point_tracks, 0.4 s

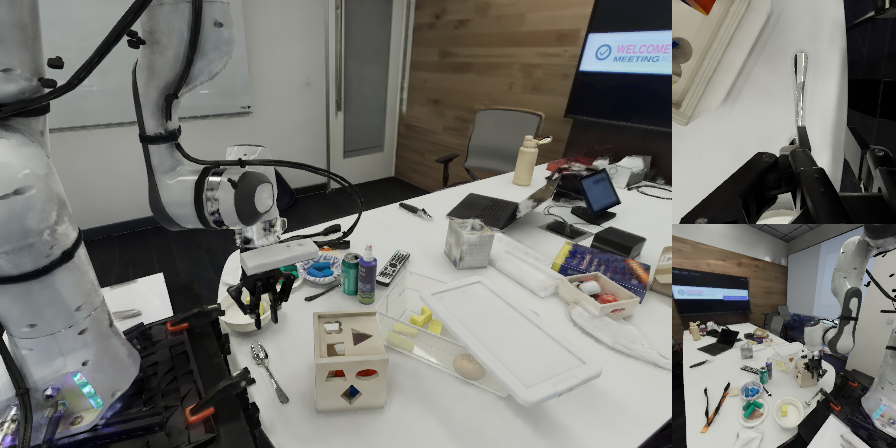R -141 195 707, 5 97 26, -83 18 -53, 31. Camera 655, 0 -90 -45
0: (260.2, 265.0, 0.676)
1: (278.0, 316.2, 0.721)
2: (254.3, 324.4, 0.694)

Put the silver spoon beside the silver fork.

0: (264.6, 288.8, 0.703)
1: (281.7, 336.3, 0.748)
2: (259.0, 345.6, 0.720)
